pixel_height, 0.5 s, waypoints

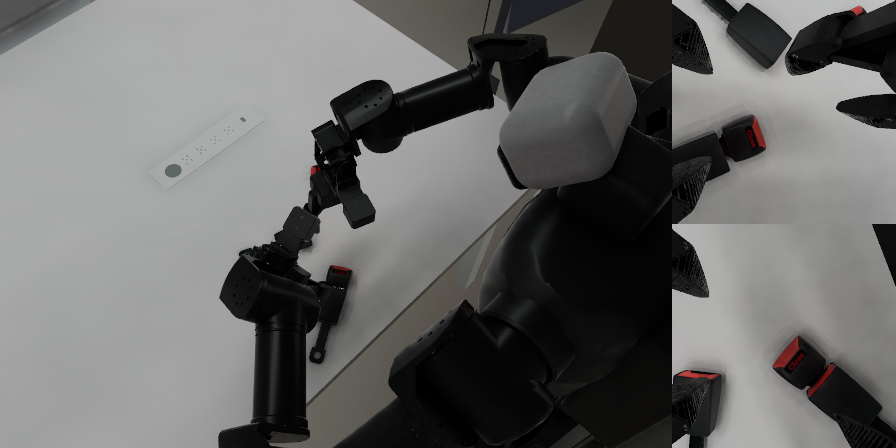R -3 1140 695, 0 100 -1, -91 -1 -42, 73. L -49 1142 578, 33 84 44, 81 0 -59, 74. Camera 1216, 0 85 52, 100 0 0

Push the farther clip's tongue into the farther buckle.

R330189081518434515501 L295248082490534511501
